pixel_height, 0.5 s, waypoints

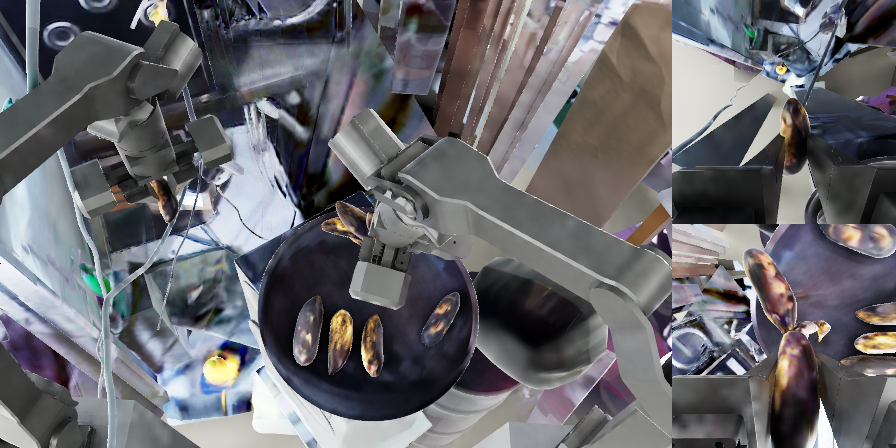R 60 698 346, -10 96 27, -26 24 -93, 25. L -222 690 402, -6 100 4, 88 4 48, 17. Camera 810, 0 89 46, 100 0 0

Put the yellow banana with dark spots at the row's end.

R376238107500500501498 L164194120500500500499
